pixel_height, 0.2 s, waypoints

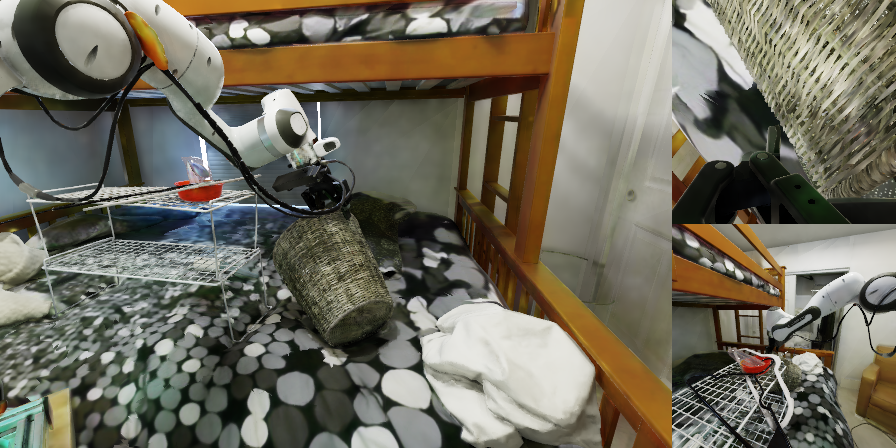R 1 266 860, 42 90 10, -77 30 56, 65. Camera 549, -1 31 95, 100 2 0

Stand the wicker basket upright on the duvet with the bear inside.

R344217302495521498490
